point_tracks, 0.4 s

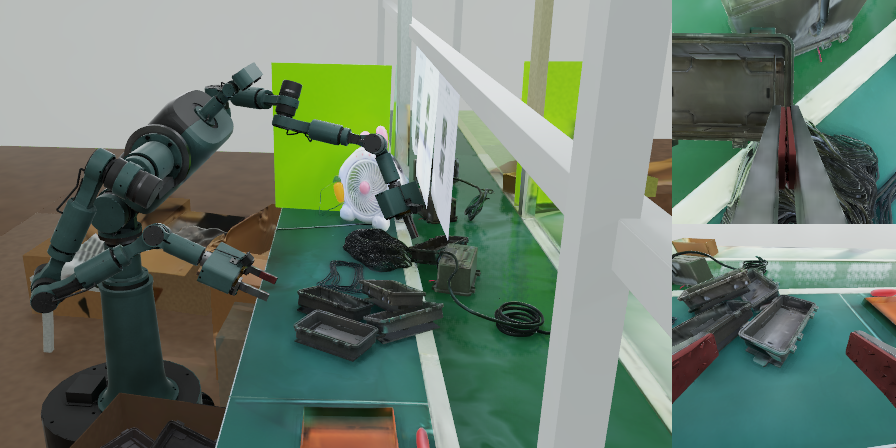R -155 142 1583, 91 41 3, -11 30 -95, 86. L 224 28 2020, 37 93 -4, -66 23 -71, 0. Camera 814, 0 -94 -34
0: (218.6, 264.8, 1.579)
1: (271.7, 277.9, 1.633)
2: (262.4, 296.2, 1.533)
10: (398.5, 195.1, 2.025)
11: (411.8, 234.6, 2.013)
12: (415.9, 232.9, 2.027)

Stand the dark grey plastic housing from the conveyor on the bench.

0: (218.7, 264.8, 1.579)
1: (271.8, 277.8, 1.633)
2: (262.5, 296.1, 1.533)
10: (399.0, 199.1, 2.023)
11: (408.6, 240.2, 1.998)
12: (420.4, 235.2, 2.039)
